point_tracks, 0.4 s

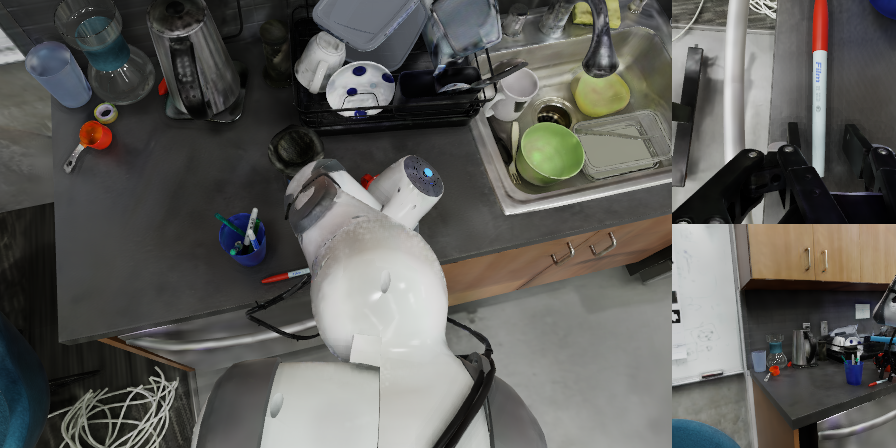R -27 78 954, -44 43 79, -25 -90 35, 38. Camera 932, 1 -36 -93
0: (350.9, 239.4, 0.859)
1: (325.6, 279.4, 0.944)
2: (318.2, 250.9, 0.964)

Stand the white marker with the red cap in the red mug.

0: (350.9, 239.3, 0.859)
1: (323.1, 269.8, 0.950)
2: (320.5, 260.0, 0.957)
